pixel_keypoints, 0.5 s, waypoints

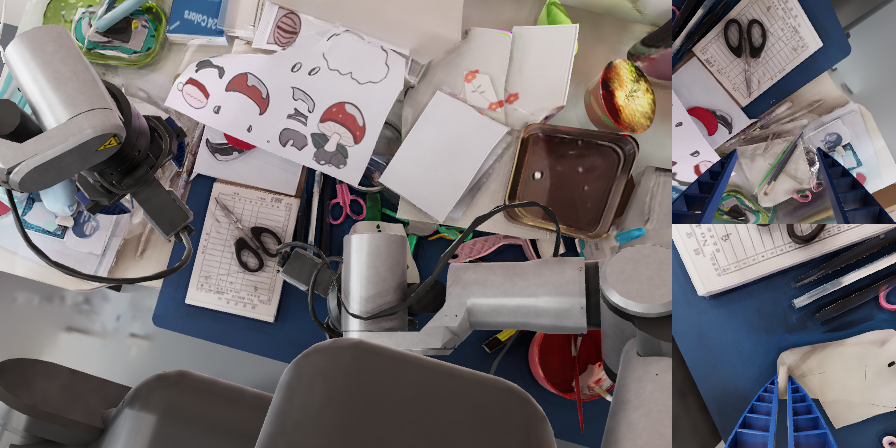R 26 113 1129, -8 12 99, 50 -86 14, 8. L -231 -50 1029, 5 24 97, -74 66 -12, 78. Camera 1152, 0 -18 -98

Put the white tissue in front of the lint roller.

R577689455557699460563676460 L285392500285476500343403500
